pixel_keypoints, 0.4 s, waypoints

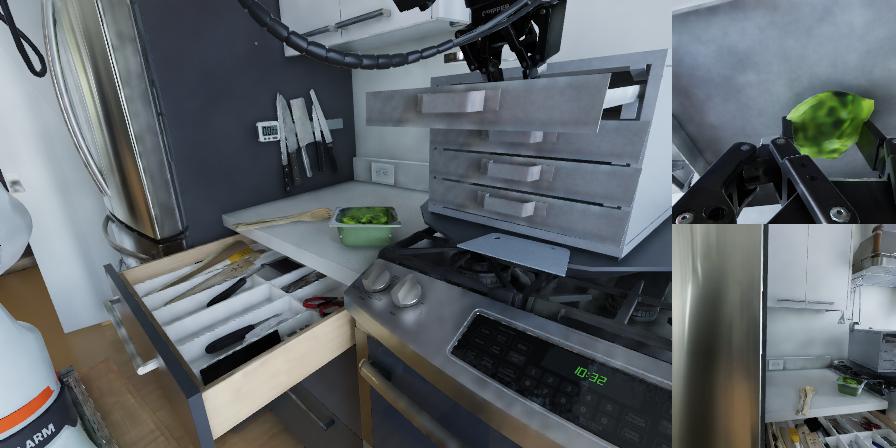R 239 -179 461, 40 80 45, -42 -27 86, 50. Camera 339, -7 -94 -33

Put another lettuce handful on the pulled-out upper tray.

R659154501712297470647303526
